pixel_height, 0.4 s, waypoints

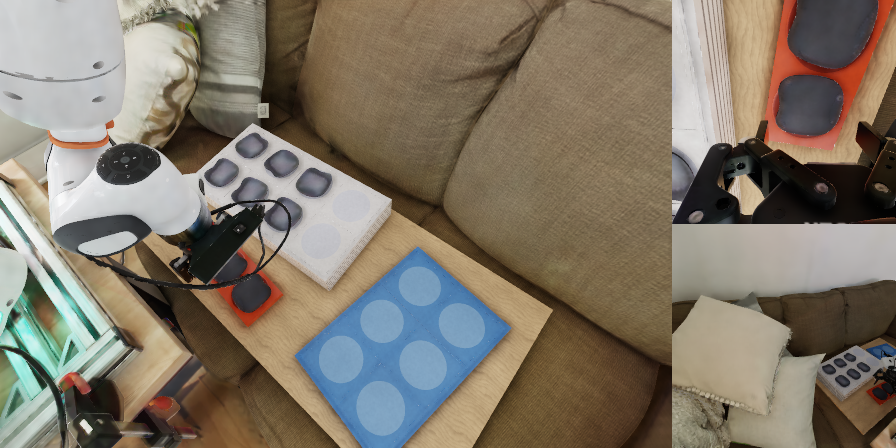R -320 639 306, -7 99 7, -59 1 -81, 87. Camera 880, -9 86 50, 99 11 0

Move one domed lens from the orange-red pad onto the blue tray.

R220261242492502491501
